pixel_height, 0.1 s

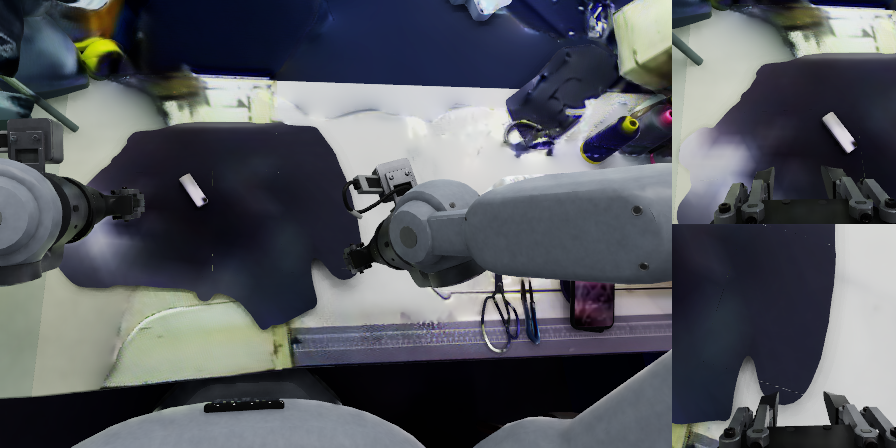R 161 755 192, -5 99 14, 93 0 37, 42. L -191 714 248, 11 92 38, 99 -13 4, 44. Camera 846, 15 94 30, 99 -16 0

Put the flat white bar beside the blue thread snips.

R341247092502495502501 L101200133500499499505
